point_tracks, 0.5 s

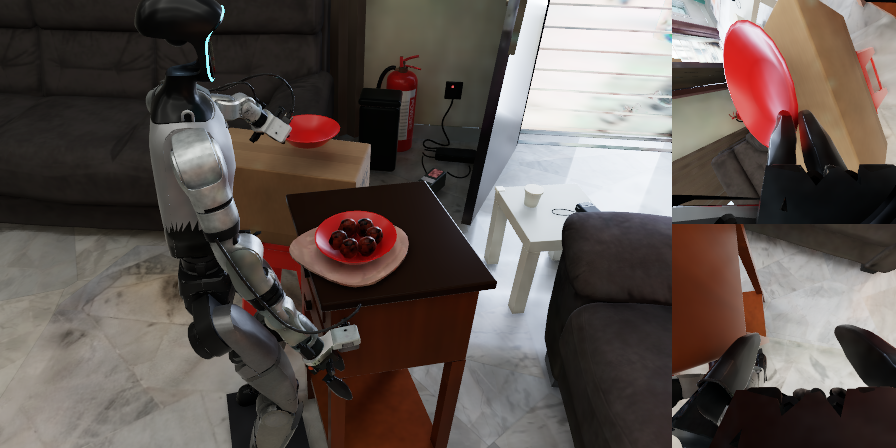R 16 321 1123, 57 70 43, 13 43 -89, 78. L -139 -231 1465, 51 31 80, -54 84 2, 7. Camera 1509, 0 -80 -60
0: (309.3, 344.7, 1.072)
1: (340.3, 364.6, 1.166)
2: (347.3, 397.4, 1.079)
10: (255.9, 116.7, 1.369)
11: (281.2, 142.1, 1.465)
12: (286.7, 133.5, 1.465)

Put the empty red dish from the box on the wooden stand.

10: (264.3, 119.7, 1.362)
11: (292.0, 145.3, 1.452)
12: (296.4, 139.2, 1.451)
